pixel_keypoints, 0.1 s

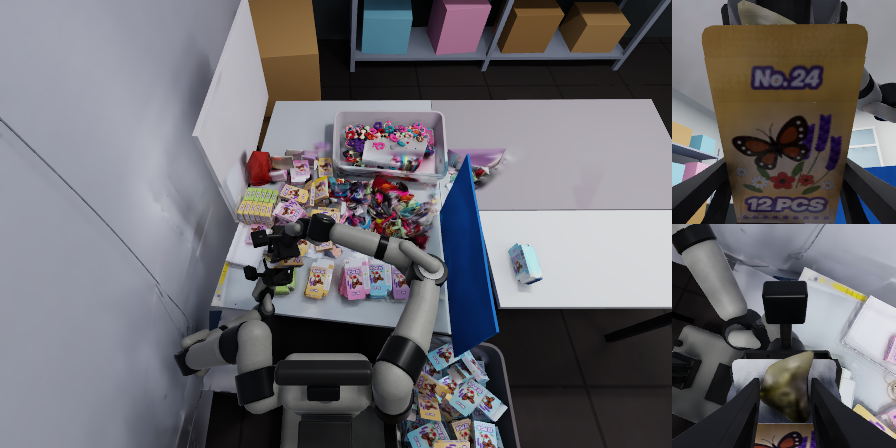R -193 98 1061, -56 58 59, -34 -81 47, 32. L -153 110 1108, 57 -57 -59, 34 82 -46, 64. Camera 1300, -1 -50 -86

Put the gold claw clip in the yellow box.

R456515500439557502435539498 L435579500456567502449537498
